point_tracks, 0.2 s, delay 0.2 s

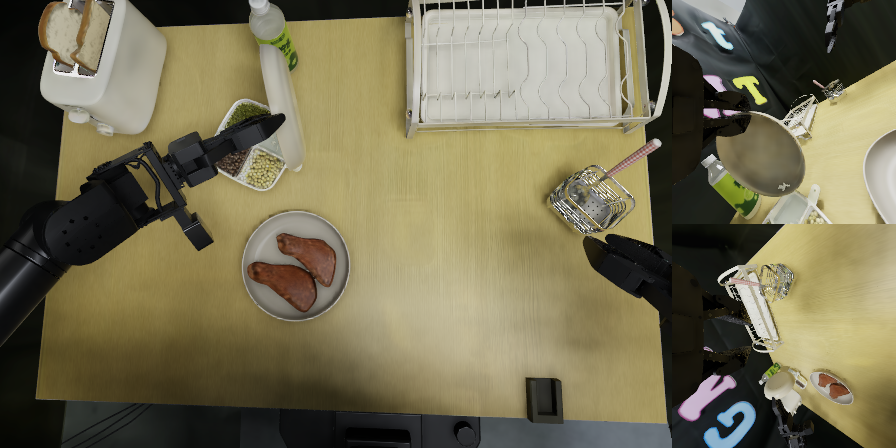R 344 23 556, -37 -54 75, -91 4 -42, 41. L -89 -160 655, 87 -46 16, -36 -37 86, 4. Camera 854, -9 -12 -99
0: (695.4, 305.3, 0.466)
1: (617.2, 240.2, 0.569)
2: (586.8, 243.0, 0.543)
10: (204.5, 153.1, 0.636)
11: (275.4, 117.4, 0.665)
12: (279.1, 119.9, 0.645)

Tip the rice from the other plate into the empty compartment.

0: (695.4, 305.3, 0.466)
1: (617.4, 240.2, 0.569)
2: (586.6, 242.9, 0.543)
10: (181.5, 165.3, 0.667)
11: (248.3, 125.1, 0.673)
12: (248.4, 127.5, 0.655)
